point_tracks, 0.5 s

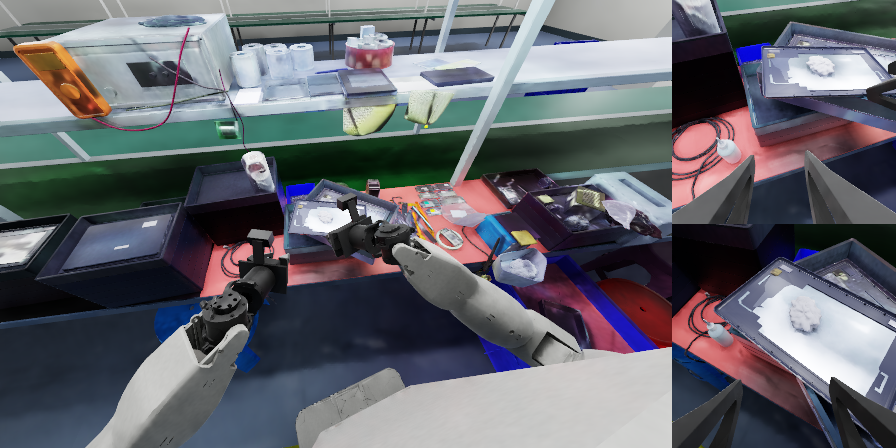R 10 23 588, -50 -8 86, 81 -39 43, 69. L -141 83 528, 14 -33 94, 99 11 -11, 40. Base. Head -18 50. Camera 733, -1 -63 -78
0: (366.5, 238.3, 0.485)
1: (326.1, 239.2, 0.569)
2: (352.0, 226.1, 0.608)
10: (255.3, 286.7, 0.416)
11: (290.8, 259.1, 0.524)
12: (267.5, 256.0, 0.531)
base: (0.000, 0.000, 0.000)
head: (-0.314, 0.865)

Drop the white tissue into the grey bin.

0: (366.5, 238.4, 0.485)
1: (326.1, 239.3, 0.569)
2: (351.9, 226.2, 0.608)
10: (255.3, 286.7, 0.415)
11: (290.7, 259.0, 0.524)
12: (267.6, 256.0, 0.531)
base: (0.017, -0.019, 0.037)
